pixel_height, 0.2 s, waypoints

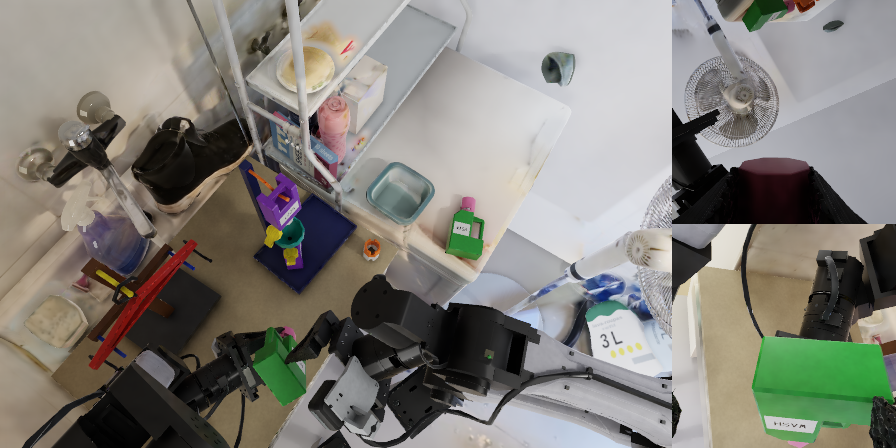R -29 625 33, -76 60 -26, -60 -47 65, 93. L -92 747 104, 79 29 54, -35 -52 78, 32. Camera 987, 0 92 39, 100 0 0

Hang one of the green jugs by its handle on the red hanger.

R310363369508514499501 L281340240500500500468
